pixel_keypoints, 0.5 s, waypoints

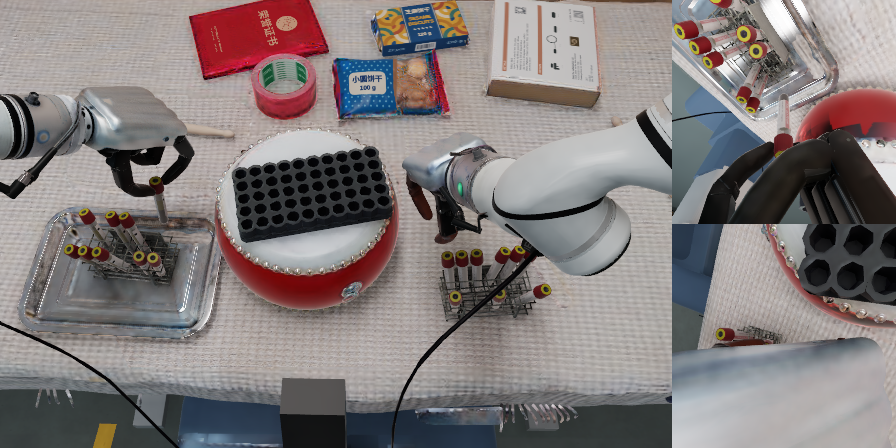R 120 1 704, -12 73 67, -31 -67 67, 31, tips -14 93 124, -30 119 150, -27 73 82, -42 76 72, -57 80 60. L -213 -44 691, 16 76 62, 64 -56 52, 14, tips 6 100 117, 28 115 143, 27 80 87, 42 86 73, 58 86 61. Camera 722, -2 -51 -86

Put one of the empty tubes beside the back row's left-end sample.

R623382500606521502590484498t500500500 L322216382385356395371372410i500500500
